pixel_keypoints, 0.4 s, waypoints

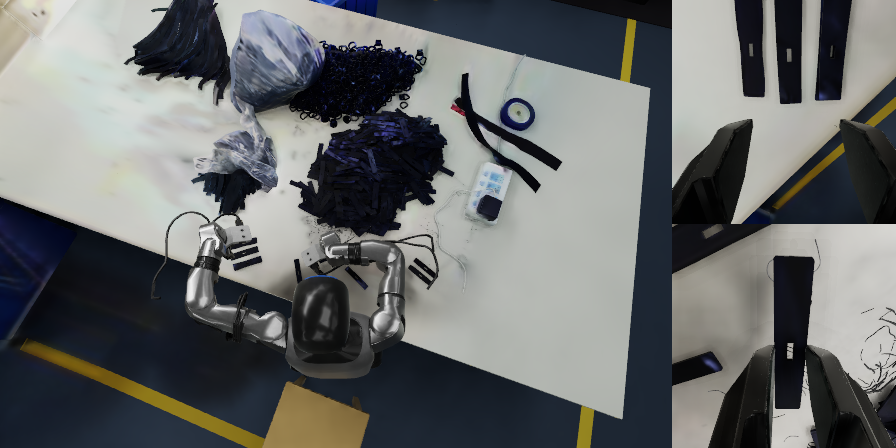R -13 101 1122, 2 32 95, -41 -86 30, 16. L -332 78 1073, 2 32 95, 29 90 -32, 49. Camera 1133, -1 -32 -95

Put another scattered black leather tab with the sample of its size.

R495531499497551500494541497 L382521500397554499393520501
